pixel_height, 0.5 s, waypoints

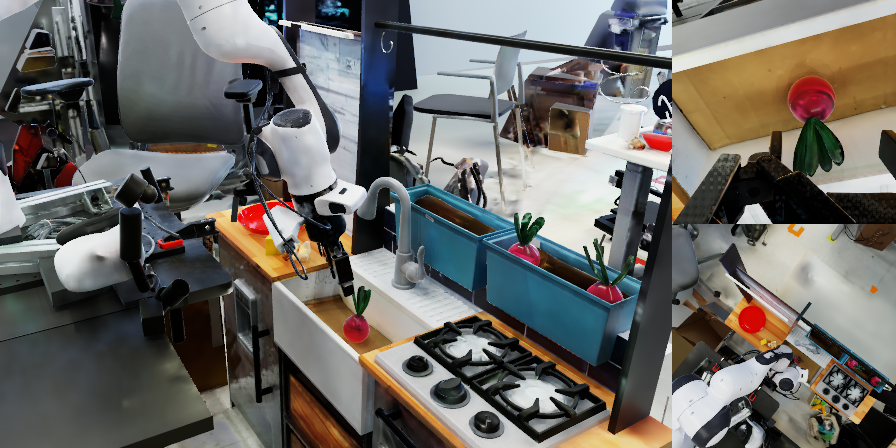R 13 595 1096, 26 96 7, -29 0 96, 71. Camera 735, 0 39 92, 100 0 0

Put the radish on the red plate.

R357330029500500500499
